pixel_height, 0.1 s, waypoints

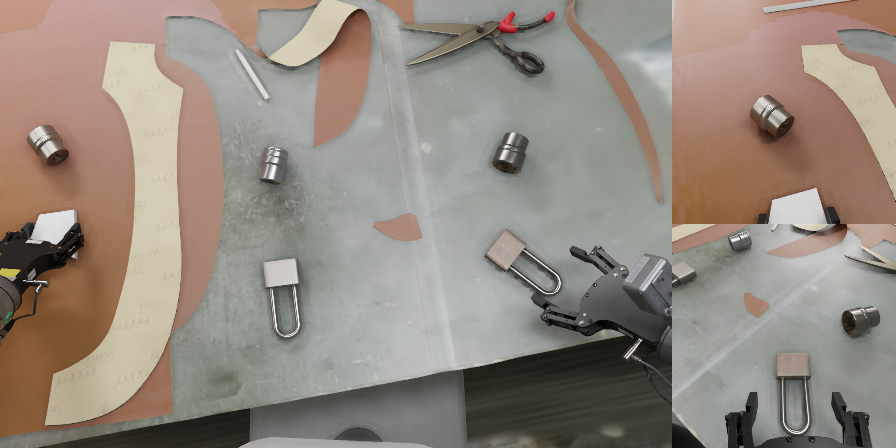R 256 794 122, -61 59 53, 66 0 75, 70. L -411 846 197, 4 73 68, 100 0 -6, 58. Camera 867, -3 97 24, 100 3 0

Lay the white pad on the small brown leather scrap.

R562278073500500500500 L053229027499500499486
